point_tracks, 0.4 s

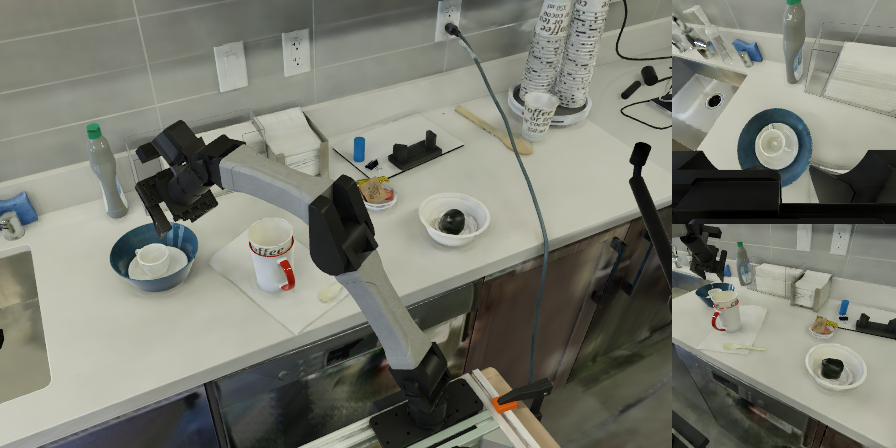R -309 4 1198, -56 30 77, 66 -41 63, 74. Camera 921, -1 -76 -65
0: (201.2, 206.6, 1.105)
1: (156.7, 236.4, 1.168)
2: (196.5, 216.7, 1.227)

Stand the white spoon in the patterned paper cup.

0: (230.7, 193.7, 1.070)
1: (189.3, 225.9, 1.144)
2: (234.9, 214.6, 1.194)
